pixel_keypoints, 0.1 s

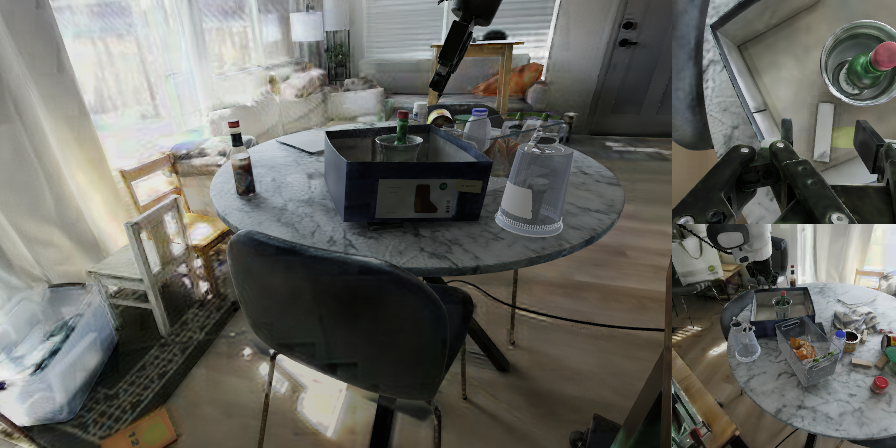R 185 -252 651, -37 85 37, 34 -24 91, 50. Camera 336, -5 -88 -47

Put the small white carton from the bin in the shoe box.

R635184494601287490605294498
